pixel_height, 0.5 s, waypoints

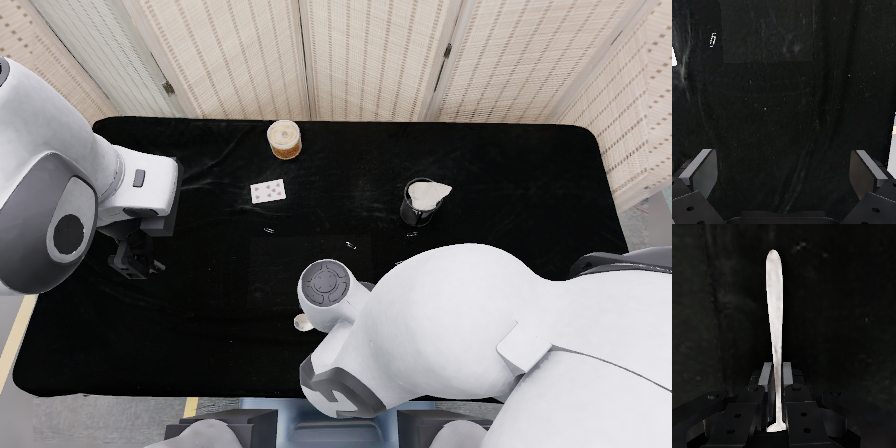R -20 826 134, 0 100 0, -1 0 -100, 5. L -272 519 211, -1 100 4, 0 4 -100, 85. Camera 849, -1 91 41, 100 1 0

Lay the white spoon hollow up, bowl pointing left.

R334321031500500500529 L181235296500500500458
